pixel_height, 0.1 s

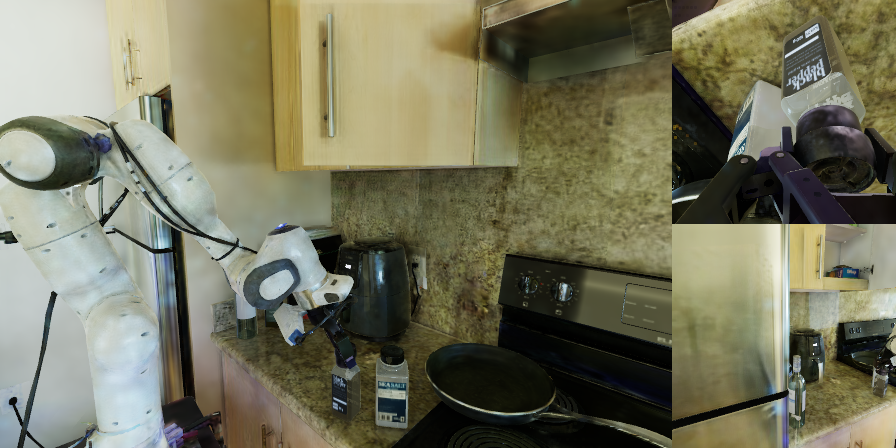R 20 422 725, 37 92 13, -34 0 94, 54. Camera 565, 0 14 99, 100 1 0

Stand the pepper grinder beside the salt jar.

R346357142500500500460
